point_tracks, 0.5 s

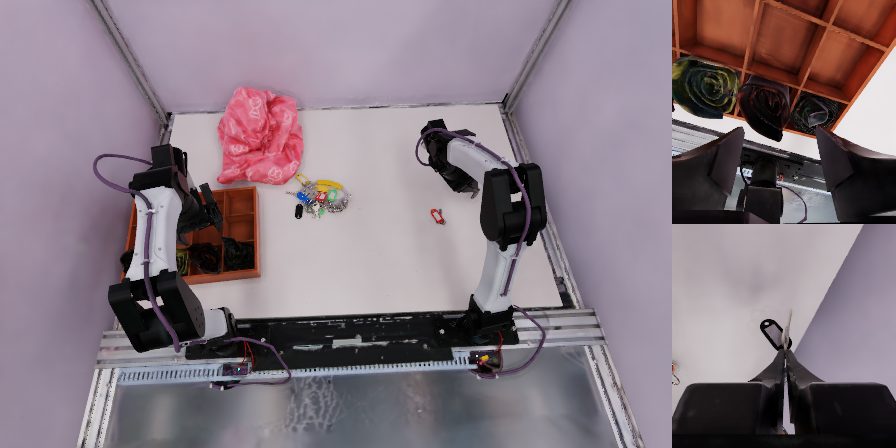R 381 -101 1031, 60 16 78, 68 -62 -40, 4. L -326 21 896, -12 25 96, 90 -39 21, 76. Camera 947, 0 -47 -89
0: (458.4, 176.1, 0.937)
1: (469.9, 190.3, 1.036)
2: (476.9, 184.6, 1.026)
10: (187.6, 219.4, 0.781)
11: (220.1, 224.9, 0.907)
12: (181.4, 240.6, 0.886)

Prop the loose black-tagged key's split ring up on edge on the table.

0: (465.1, 170.4, 0.936)
1: (473.0, 194.8, 1.029)
2: (477.8, 189.3, 1.028)
10: (187.6, 219.5, 0.781)
11: (220.2, 224.9, 0.907)
12: (181.3, 240.7, 0.886)
